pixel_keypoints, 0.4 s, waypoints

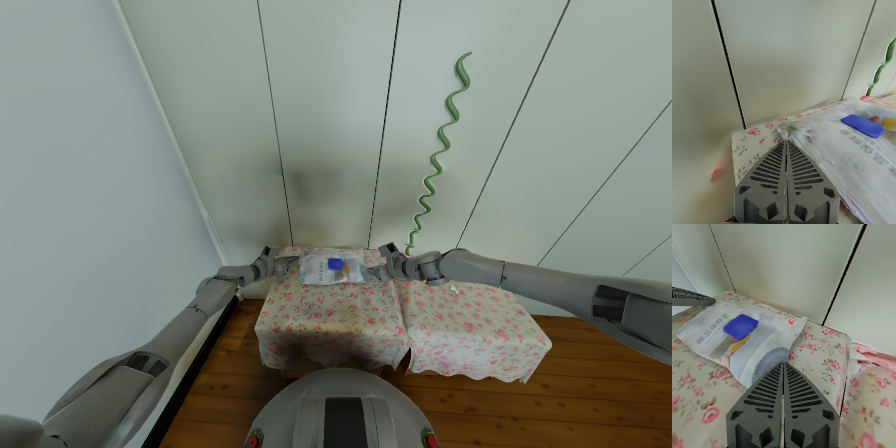R 149 204 828, -36 25 90, 86 -27 43, 0. L -186 167 901, 48 -4 88, 85 29 -45, 0. Base. Camera 655, 1 -84 -54

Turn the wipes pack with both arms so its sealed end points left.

R549566516531568513534566513 L444558513463551512460549512 B500500498
